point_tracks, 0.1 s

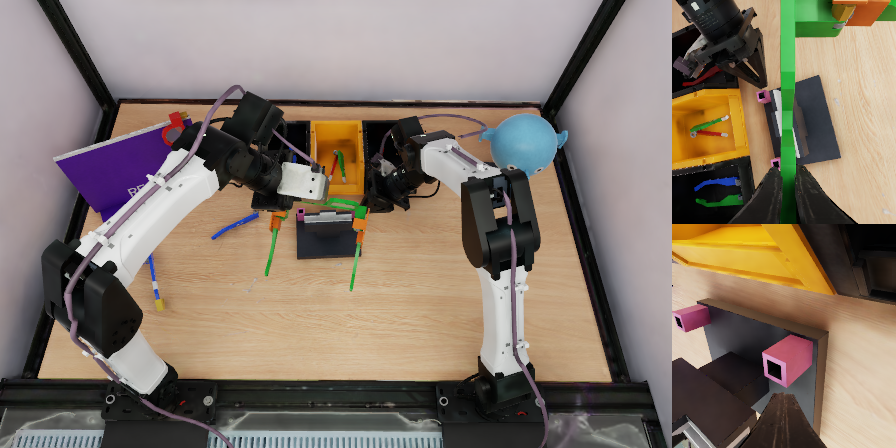R 59 -33 1067, -63 45 63, 77 29 57, 0. L -59 -50 869, 52 26 81, -17 97 -19, 7. Camera 964, 1 -50 -87
0: (402.4, 180.7, 0.991)
1: (359.5, 207.3, 1.061)
2: (366.3, 210.1, 1.072)
10: (258.4, 172.5, 0.771)
11: (301.1, 202.9, 0.866)
12: (303.9, 188.4, 0.871)

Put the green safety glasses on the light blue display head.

0: (417.3, 172.6, 0.910)
1: (364.8, 198.7, 0.970)
2: (370.9, 200.5, 0.985)
10: (242.0, 183.7, 0.710)
11: (288.3, 203.2, 0.814)
12: (293.3, 192.4, 0.811)
